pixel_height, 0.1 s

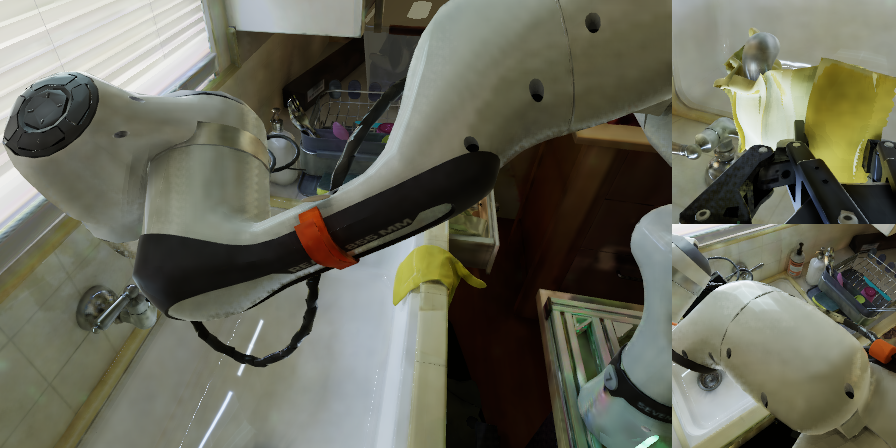R -198 436 404, -2 90 43, -17 42 -89, 39. Camera 828, 0 66 75, 100 0 0

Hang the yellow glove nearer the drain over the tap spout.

R191278372512501501462
